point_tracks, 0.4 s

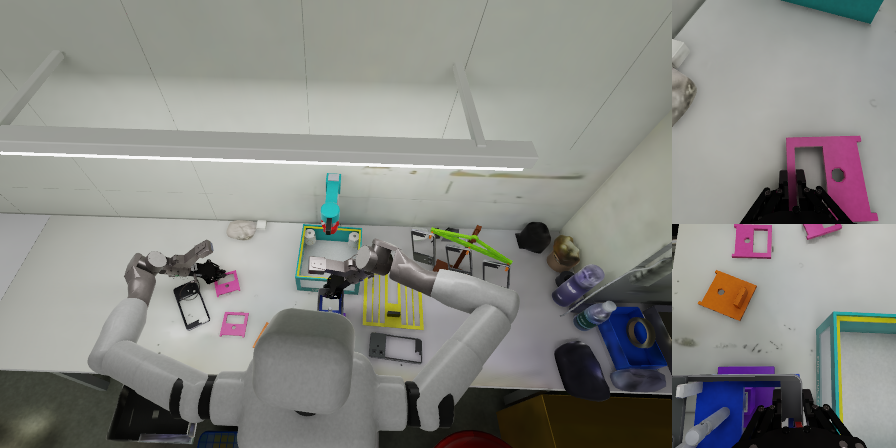R -30 215 1175, -52 46 72, 3 -83 56, 22. L -416 183 1342, 65 22 72, 33 77 -54, 8. Camera 1235, 1 -57 -82
0: (346.8, 277.4, 1.089)
1: (326.3, 296.9, 1.164)
2: (326.9, 284.8, 1.187)
10: (192.4, 269.3, 1.255)
11: (223.6, 276.9, 1.335)
12: (222.4, 270.5, 1.350)

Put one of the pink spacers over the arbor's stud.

0: (346.7, 278.4, 1.096)
1: (326.5, 294.5, 1.177)
2: (326.7, 288.8, 1.188)
10: (191.1, 266.7, 1.243)
11: (222.6, 273.5, 1.324)
12: (221.7, 268.8, 1.335)
